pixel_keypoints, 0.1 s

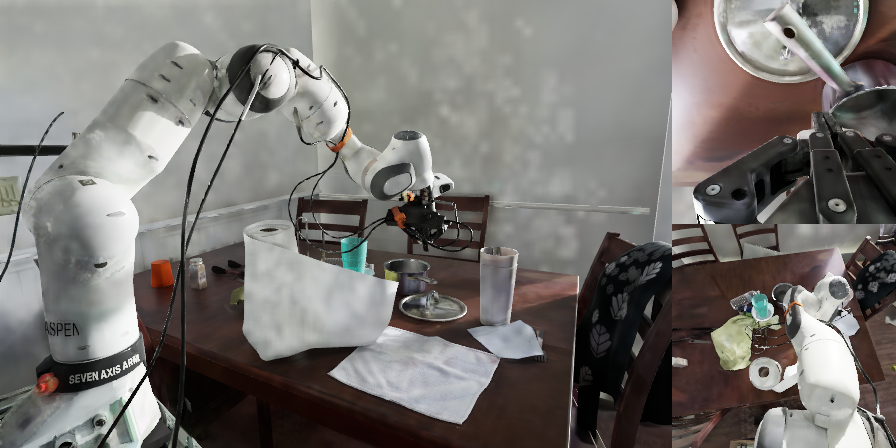R 255 63 1098, 26 79 56, -87 -7 49, 0. Camera 478, -3 -98 -20

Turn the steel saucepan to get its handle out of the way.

R600518506610564510600562513
